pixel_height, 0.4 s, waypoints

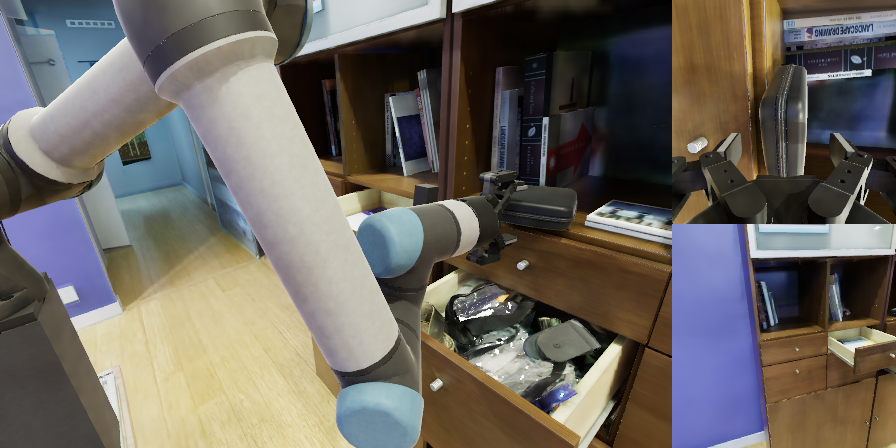R 273 207 503, 81 14 56, 12 -99 8, 78. Camera 587, -3 37 93, 100 9 0

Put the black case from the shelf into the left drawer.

R521211376500500500496
